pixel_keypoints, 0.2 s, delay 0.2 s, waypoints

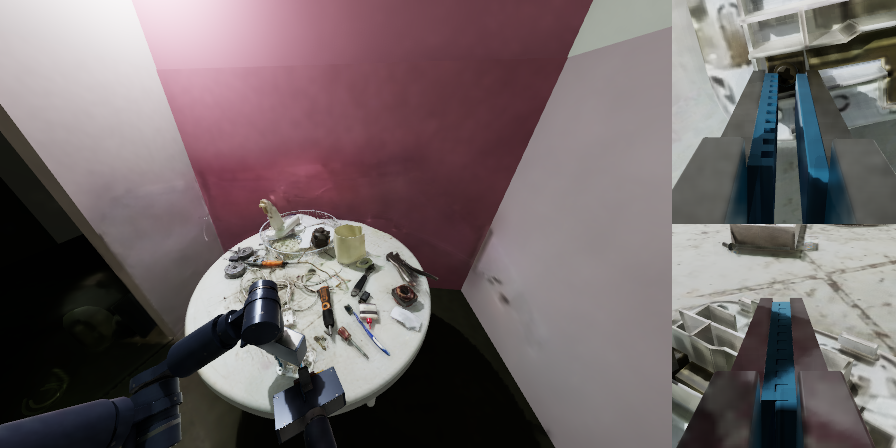R -111 408 569, -38 -18 91, 92 -19 35, 0. L -160 419 567, 1 87 49, 93 17 -33, 6. Base. Camera 666, 0 -88 -48

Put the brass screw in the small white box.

R473762499461704501467699500 L441673499450709502445705496 B500500500
